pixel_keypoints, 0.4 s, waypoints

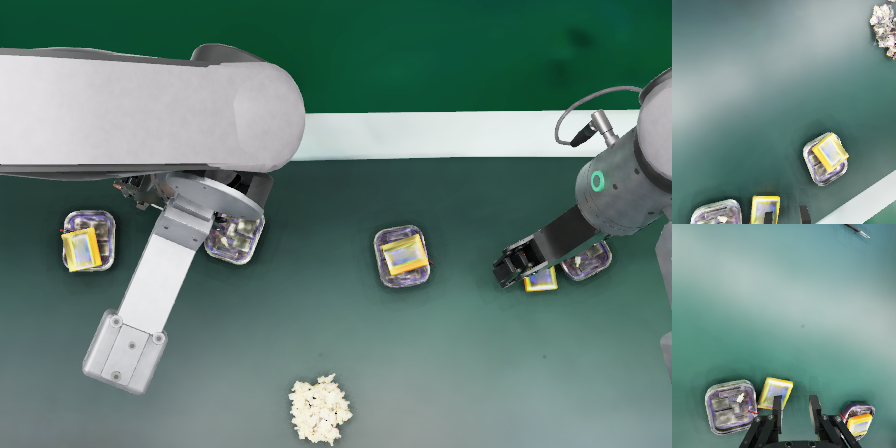R 151 34 851, -29 34 89, -86 31 -40, 24. L -138 -16 857, -29 13 95, -90 -38 -22, 24. Camera 857, 1 -23 -97

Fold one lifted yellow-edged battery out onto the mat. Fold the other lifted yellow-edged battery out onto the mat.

R763486501707552500667577502 L355439504309461505355489503
